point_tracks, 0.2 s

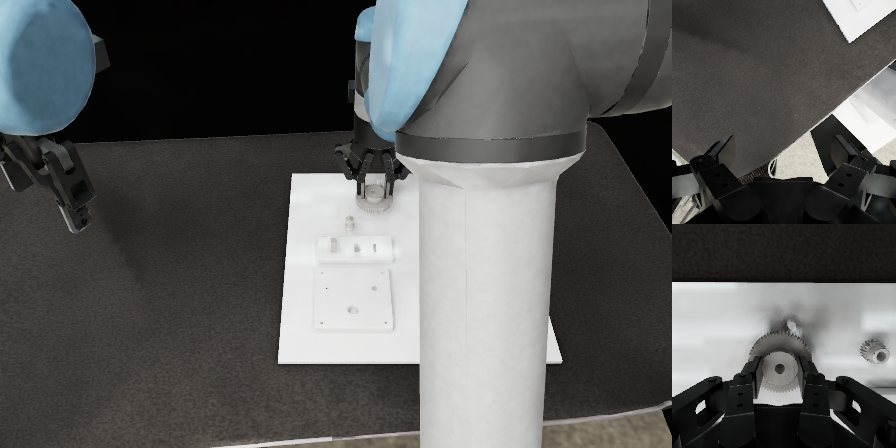R 64 -61 997, 0 70 72, 100 0 0, 31. L -278 -22 587, -2 69 72, 80 45 -41, 85. Camera 717, 0 -70 -72
0: (378.5, 128.6, 0.911)
1: (359.4, 187.2, 0.997)
2: (390.3, 187.2, 0.997)
10: (3.3, 98.1, 0.500)
11: (84.1, 225.8, 0.565)
12: (19.0, 179.4, 0.608)

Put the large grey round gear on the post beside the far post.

0: (377.9, 131.5, 0.914)
1: (368.3, 189.9, 0.999)
2: (380.4, 189.9, 0.999)
10: (3.3, 98.1, 0.500)
11: (84.1, 225.9, 0.565)
12: (19.0, 179.4, 0.608)
